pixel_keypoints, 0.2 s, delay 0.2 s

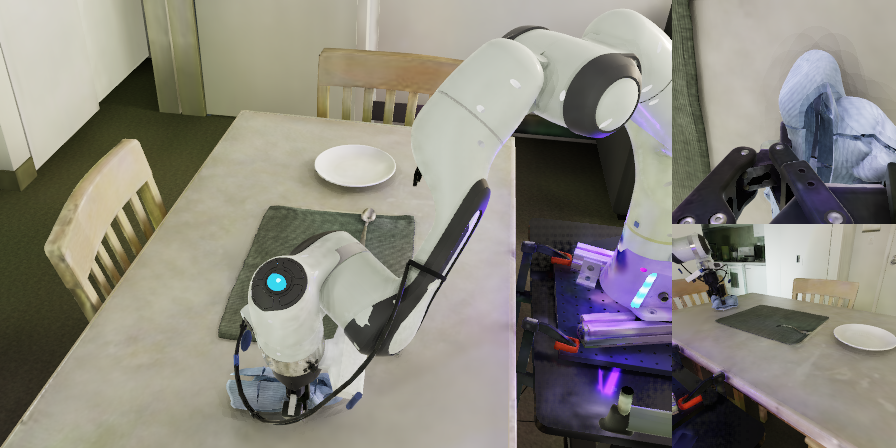R -50 268 1121, 5 57 82, -15 81 -56, 52. Camera 892, 1 -82 -57

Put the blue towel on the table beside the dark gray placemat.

R462707502474707510464803492
